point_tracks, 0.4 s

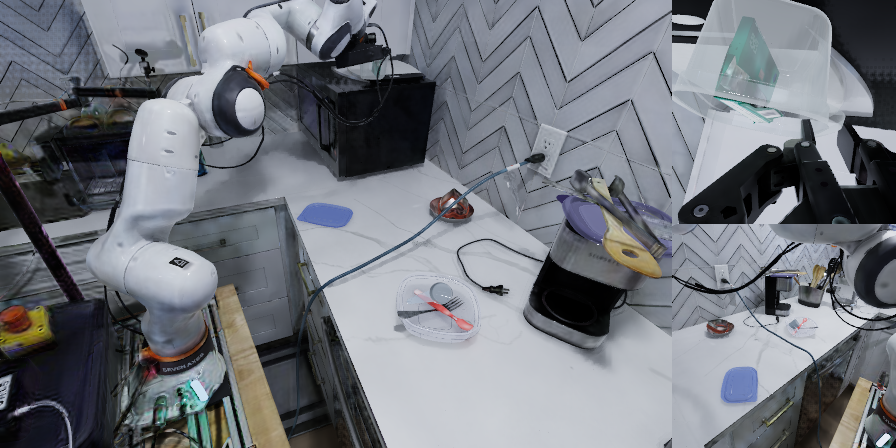R 72 -566 1095, 19 -7 98, -97 12 20, 24. Camera 589, -2 -82 -57
0: (352.8, 35.8, 0.977)
1: (364.3, 52.1, 1.091)
2: (351.3, 55.1, 1.099)

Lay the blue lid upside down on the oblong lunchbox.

0: (349.7, 20.0, 0.897)
1: (365.0, 43.5, 1.007)
2: (350.9, 45.3, 1.018)
